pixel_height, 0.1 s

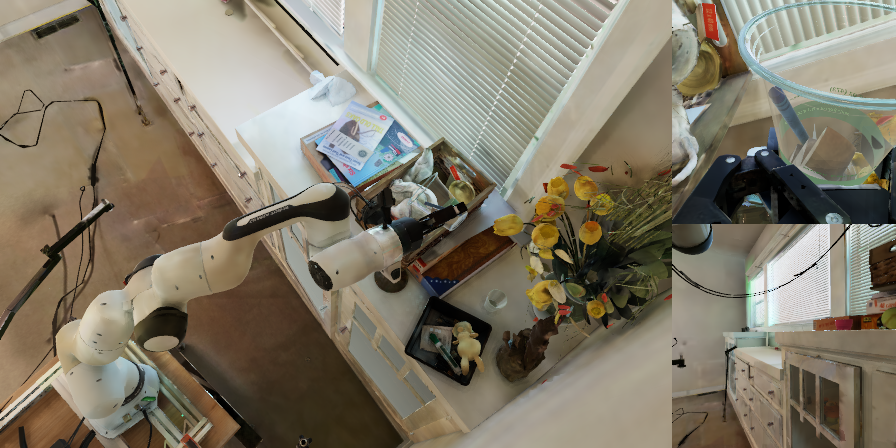R 264 920 495, 86 14 49, 26 -95 -19, 66. Camera 1245, 0 89 45, 100 0 0

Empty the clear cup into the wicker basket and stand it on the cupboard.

R457212331500499496501
